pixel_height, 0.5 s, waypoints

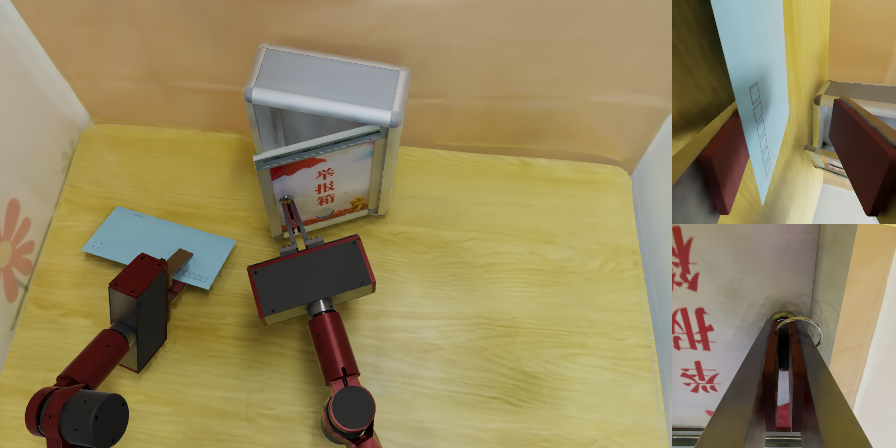R -65 776 406, -30 -1 95, -95 3 -30, 5. L -238 870 358, 34 46 82, 18 -89 42, 41. Camera 919, 0 89 45, 100 0 0

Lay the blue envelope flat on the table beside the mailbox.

R282195145501524499495 L179275050500500500521
